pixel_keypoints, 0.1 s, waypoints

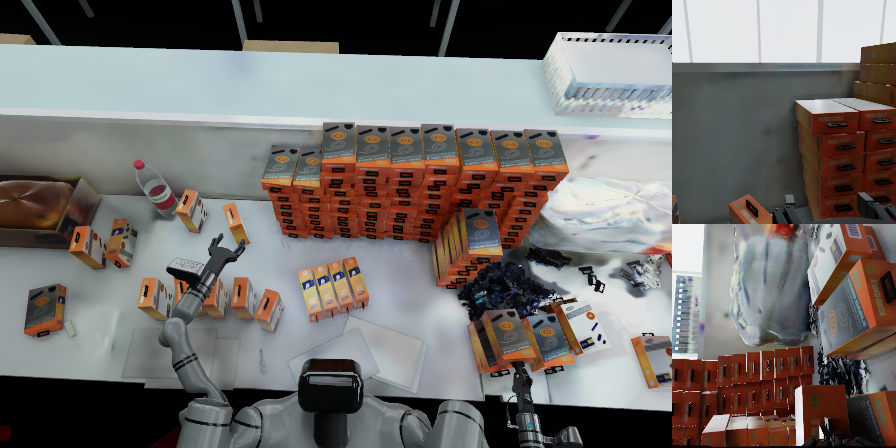R 533 412 1128, 15 -74 66, -3 67 75, 2. L -324 52 1194, 27 -68 68, 96 24 -14, 66. Camera 1352, 0 -49 -87

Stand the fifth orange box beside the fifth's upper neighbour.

R689775495684708495682712490
